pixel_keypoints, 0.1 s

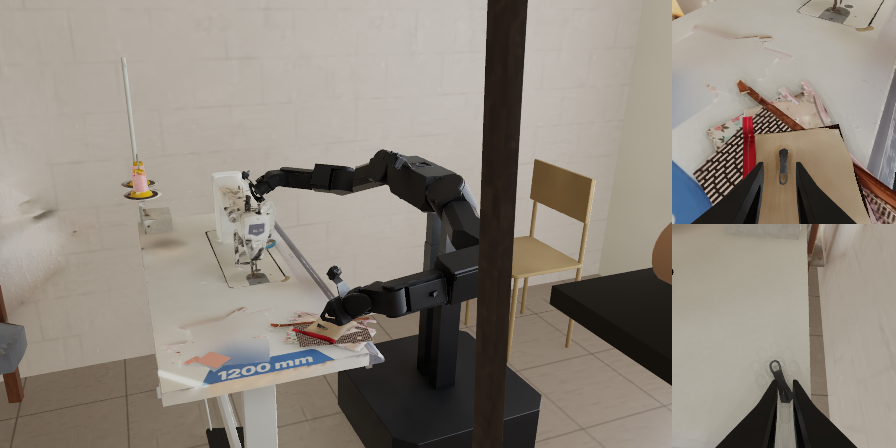R -397 -82 2471, -76 64 -11, -41 -34 85, 11. L -22 234 1523, -65 36 67, 62 -27 74, 24. Base. Camera 805, 0 -94 -34

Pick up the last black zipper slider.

R429444499407471501406470497 L523616501498629502485641499 B500500500
